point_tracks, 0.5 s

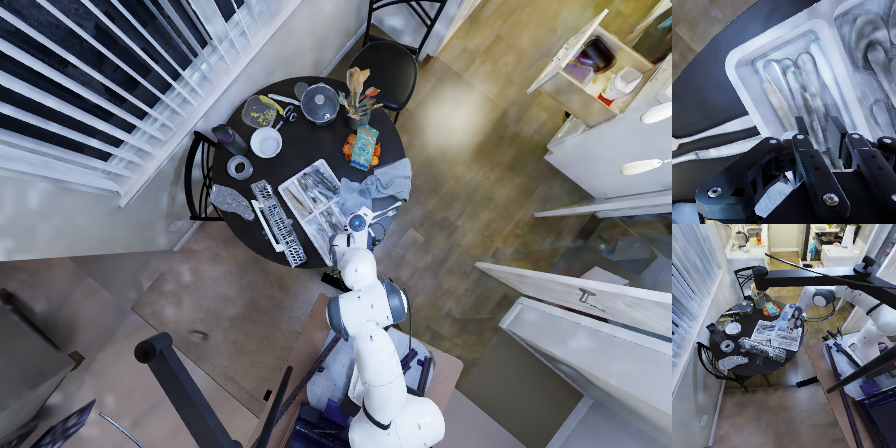R 111 19 1371, 8 7 99, -99 12 7, 25. Camera 1441, 0 -5 -100
0: (357.6, 226.3, 1.252)
1: (362.0, 227.1, 1.370)
2: (353.3, 228.2, 1.373)

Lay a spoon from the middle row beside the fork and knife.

0: (343.3, 238.5, 1.248)
1: (349.0, 234.1, 1.365)
2: (341.9, 239.2, 1.370)
